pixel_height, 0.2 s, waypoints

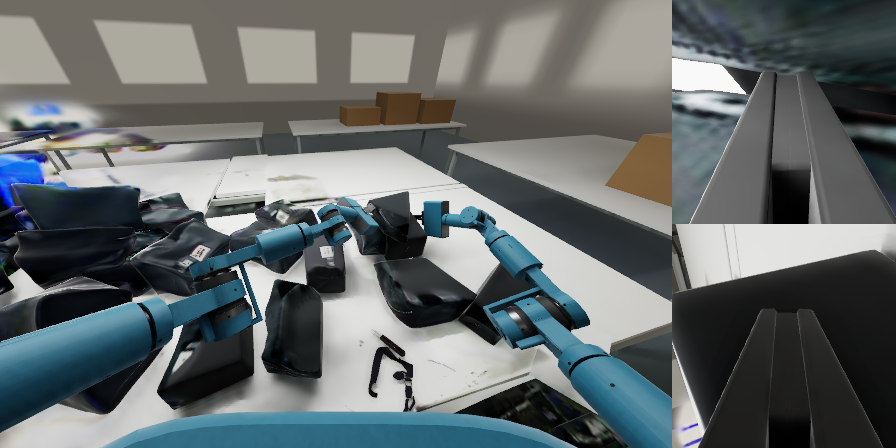R 349 510 812, -43 42 80, 8 90 -43, 0. L 134 451 710, 53 50 69, 59 37 -72, 0. Base. Camera 607, 0 56 83, 100 0 0

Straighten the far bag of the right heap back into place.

R414218094500500500500 L370218155500500500500 B500500500
